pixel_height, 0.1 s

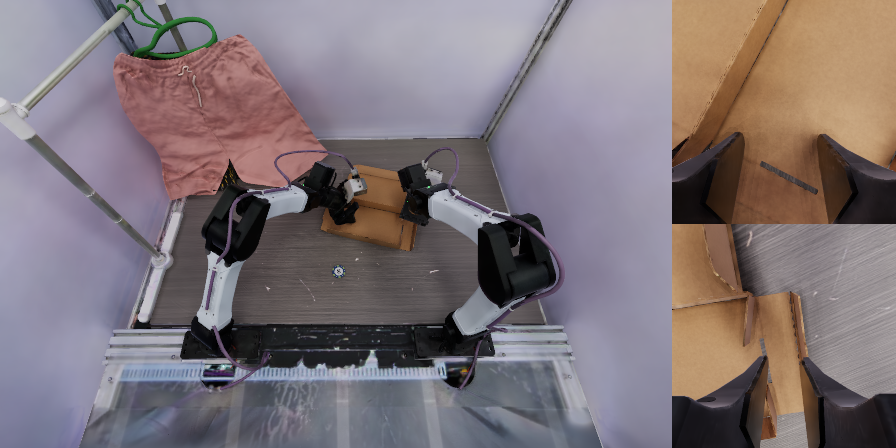R 228 790 472, 23 84 49, 92 -2 -40, 22. L 40 834 519, 78 61 17, 23 -2 -97, 55. Camera 855, -1 87 49, 100 1 0

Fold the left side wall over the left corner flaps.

R410214069496508502500 L351217008494500502499
